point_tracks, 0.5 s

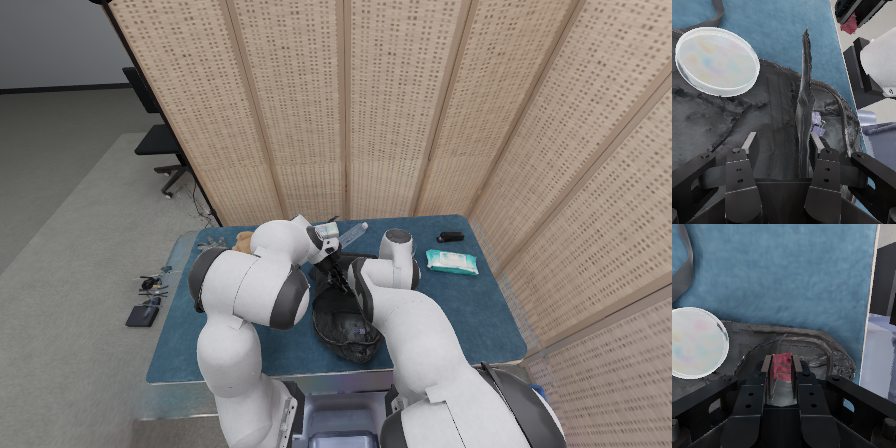R 173 265 955, 2 71 70, 4 70 -71, 16. L 28 238 1045, 56 77 32, -7 43 -90, 44. Camera 1091, -3 -64 -77
0: (389.0, 279.4, 0.871)
1: (384.1, 294.2, 0.968)
2: (385.8, 303.3, 0.943)
10: (325.5, 263.0, 1.007)
11: (342.8, 290.7, 1.017)
12: (343.6, 280.3, 1.074)

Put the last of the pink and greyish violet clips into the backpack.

0: (371.5, 291.2, 0.856)
1: (369.1, 306.6, 0.949)
2: (369.7, 312.0, 0.935)
10: (325.5, 263.0, 1.007)
11: (342.8, 290.7, 1.016)
12: (343.6, 280.3, 1.074)
